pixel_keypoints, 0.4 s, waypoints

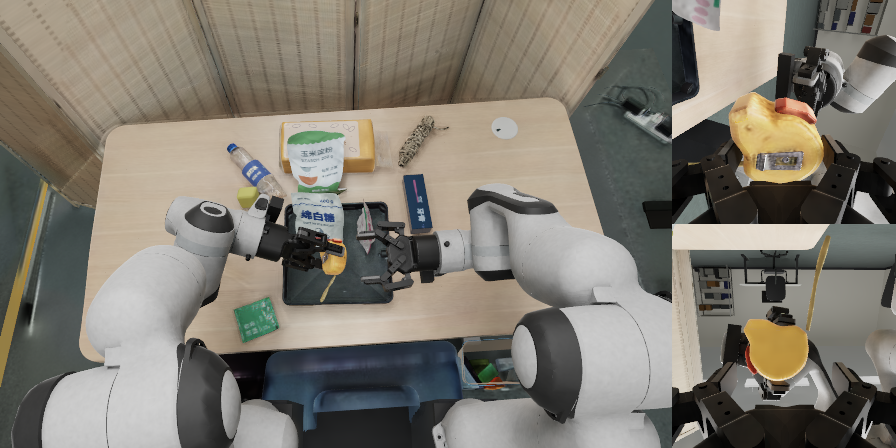R 54 70 978, -100 8 -3, 8 92 -38, 85. L -7 72 975, 94 28 21, 32 -47 -82, 69. Camera 1194, -1 -38 -93

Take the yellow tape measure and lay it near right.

R561545499501513502505589500 L441528500501544518493558483
